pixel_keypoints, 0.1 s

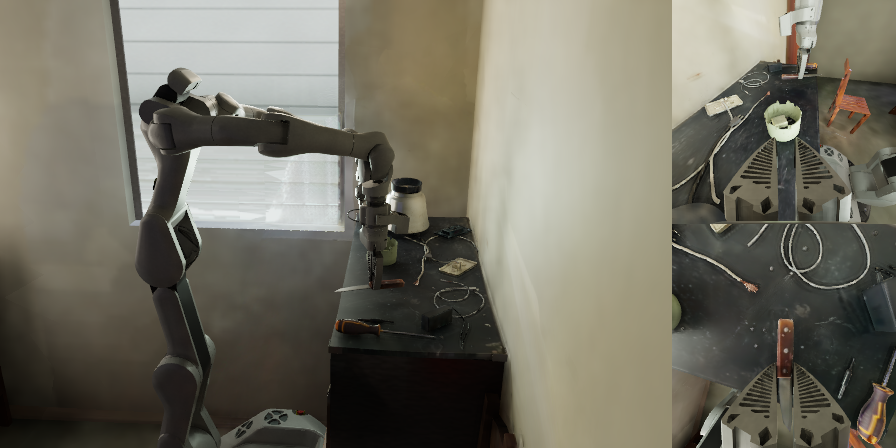R 111 168 1761, 1 94 33, 24 32 -92, 27. L 134 0 2110, 10 86 -50, -99 4 -12, 32. Camera 814, 0 -94 -34

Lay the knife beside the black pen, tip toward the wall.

R538529499535583495540590504 L534457500530501500547500500
